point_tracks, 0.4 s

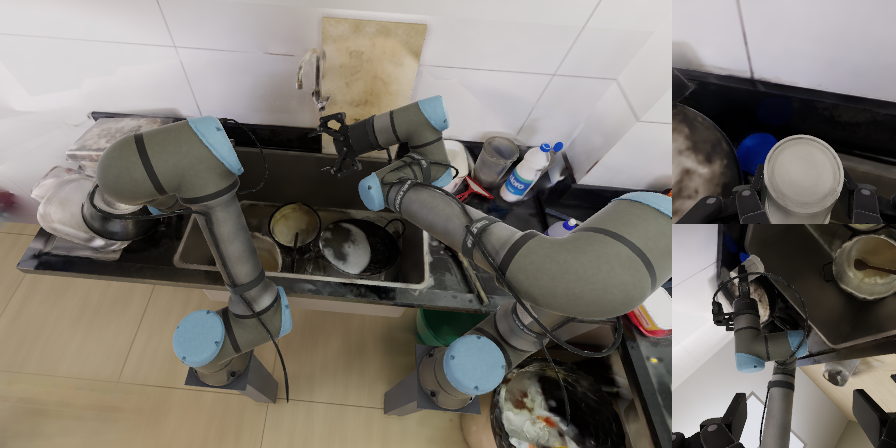R -52 -176 874, -86 19 48, 31 93 19, 87. L -416 -282 1228, -14 -31 94, 98 -14 11, 58. Camera 1008, 2 -53 -85
0: (357.8, 139.0, 0.817)
1: (308.4, 132.9, 0.864)
2: (322.1, 174.0, 0.884)
10: (211.4, 147.3, 1.115)
11: (229.2, 142.7, 1.232)
12: (206.7, 145.1, 1.224)

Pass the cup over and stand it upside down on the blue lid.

0: (357.8, 139.0, 0.817)
1: (308.4, 132.8, 0.864)
2: (322.2, 174.1, 0.884)
10: (196.7, 134.4, 1.163)
11: (209.3, 131.7, 1.278)
12: (198.8, 132.8, 1.274)
